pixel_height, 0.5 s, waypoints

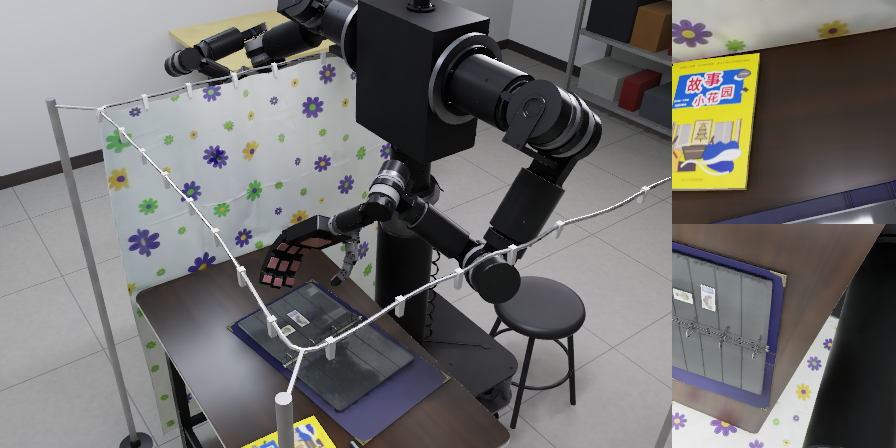R -249 1035 2069, 0 100 3, 97 1 -25, 117, tips -37 85 167, 69 210 227, 65 238 202, 64 257 169. L -40 1118 1368, 31 92 23, 93 -34 13, 117, tips -32 -93 163, 58 -216 210, 48 -243 186, 44 -261 153. Camera 1386, 0 56 83, 100 0 0

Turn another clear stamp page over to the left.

Rt500500500i499500500m501500500r500500500 L296294127512489526499t500500500i500500500m500500500r500500500
